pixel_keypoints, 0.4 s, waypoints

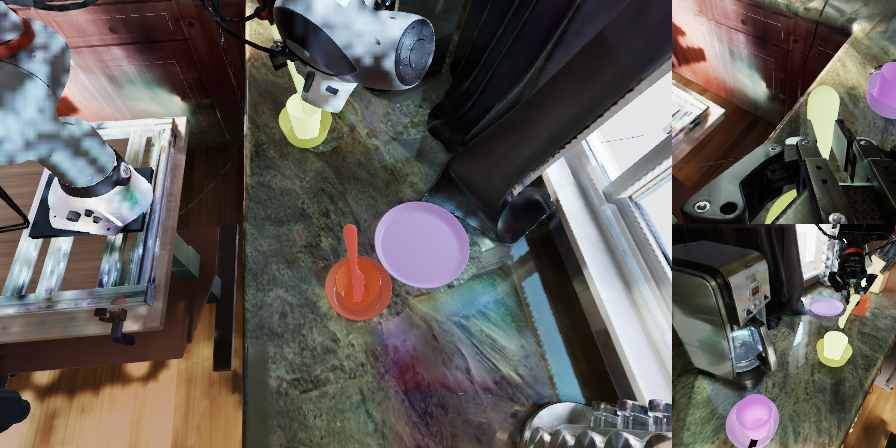R -93 -327 658, -53 -41 74, 79 -56 26, 20. Camera 676, 0 -45 -89

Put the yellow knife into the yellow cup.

R482220498443212493454205487
